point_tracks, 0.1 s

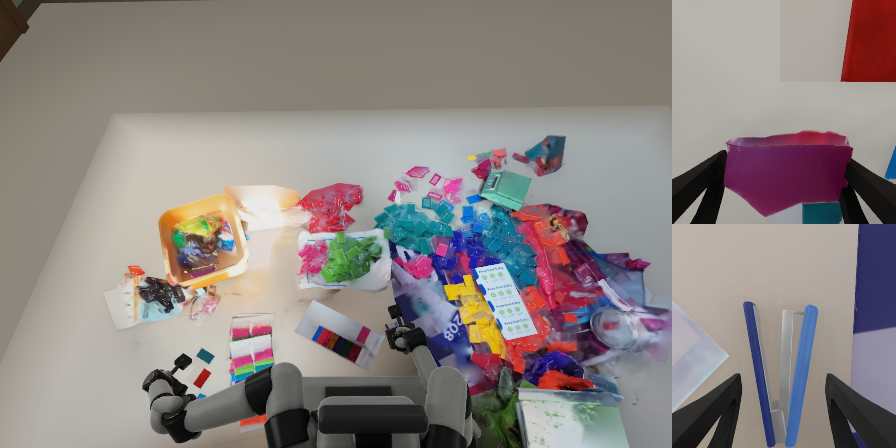R 224 408 1451, -9 22 97, 95 -26 15, 53. L -556 576 1361, 2 55 84, 87 41 -28, 66. Camera 1465, -2 -55 -83
0: (405.6, 336.7, 1.334)
1: (387.8, 337.8, 1.445)
2: (406.1, 331.8, 1.456)
10: (161.5, 383.7, 1.261)
11: (184.4, 397.6, 1.349)
12: (165.7, 384.4, 1.374)

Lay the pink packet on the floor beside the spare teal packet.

0: (404.8, 336.7, 1.340)
1: (387.2, 337.7, 1.451)
2: (405.2, 331.7, 1.462)
10: (162.1, 383.9, 1.265)
11: (184.6, 397.4, 1.353)
12: (166.9, 384.8, 1.377)
